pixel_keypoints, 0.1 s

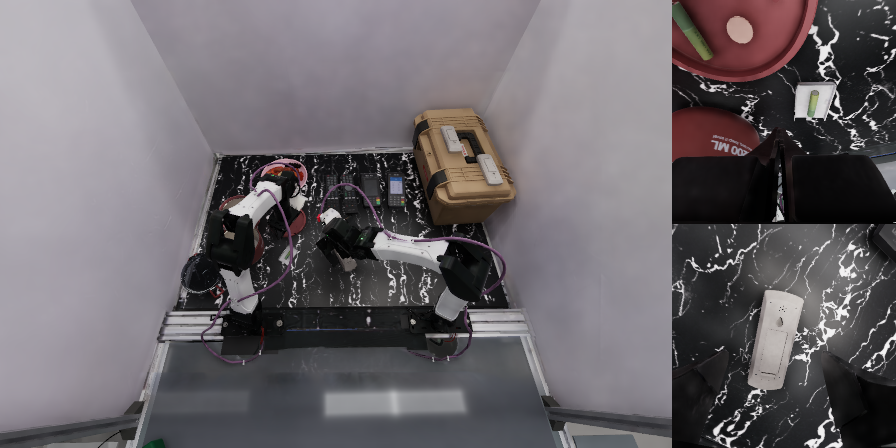R 22 81 968, -28 -5 96, 76 -62 19, 92. L -197 41 998, -1 53 84, 86 44 -26, 0. Camera 952, 0 -50 -86

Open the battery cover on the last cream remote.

R518536496497558493516516500 L440489500
